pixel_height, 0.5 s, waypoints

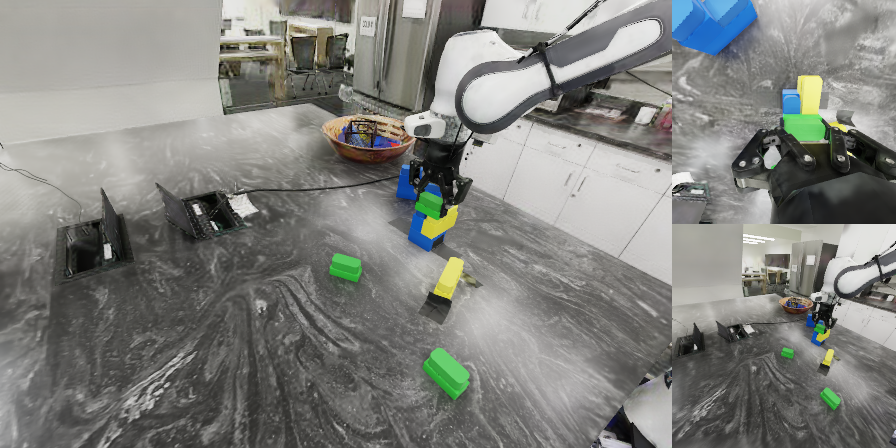R 233 384 619, 1 100 0, 65 -1 -76, 63. Camera 488, 2 58 82, 100 -4 0

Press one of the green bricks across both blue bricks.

R430214086501500501460
